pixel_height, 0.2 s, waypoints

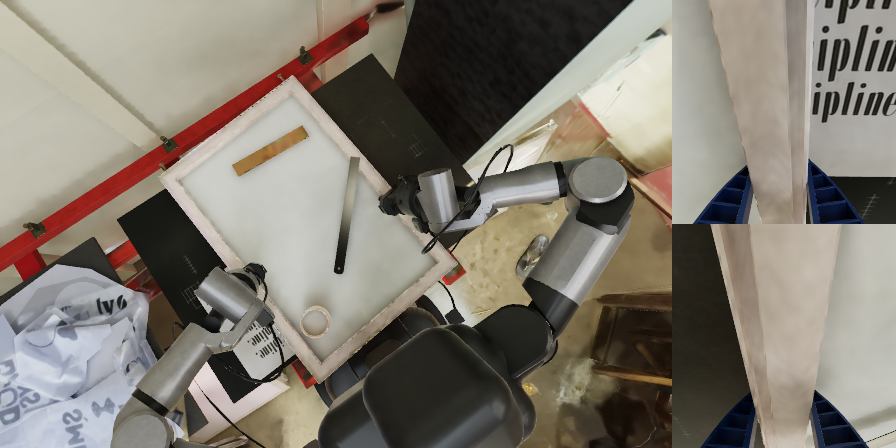R 139 1035 254, -23 93 27, -77 -1 -63, 33. L -234 1034 24, -13 98 16, -78 0 -63, 33. Camera 1088, 0 99 16, 100 0 0

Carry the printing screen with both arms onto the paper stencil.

R384196051500500499467 L241281052500500500467
